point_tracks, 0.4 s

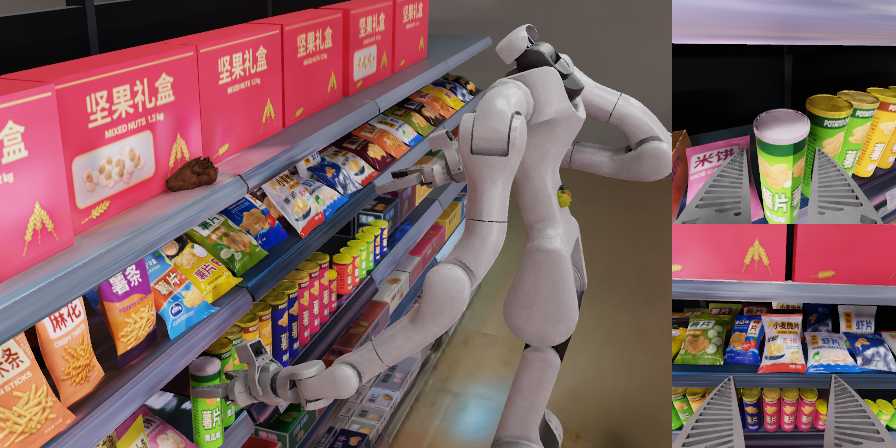R 135 -110 2112, -87 20 46, 37 -35 86, 119. L -278 360 1807, -69 14 71, 67 -25 70, 86. Camera 785, 0 -94 -34
0: (429.5, 171.9, 2.058)
1: (378.9, 190.4, 2.053)
2: (395.6, 174.4, 2.172)
10: (245.0, 383.7, 1.722)
11: (230.3, 374.7, 1.844)
12: (193.9, 393.2, 1.770)

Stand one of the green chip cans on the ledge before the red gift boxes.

10: (241.0, 381.9, 1.730)
11: (225.7, 373.2, 1.850)
12: (190.8, 390.8, 1.779)
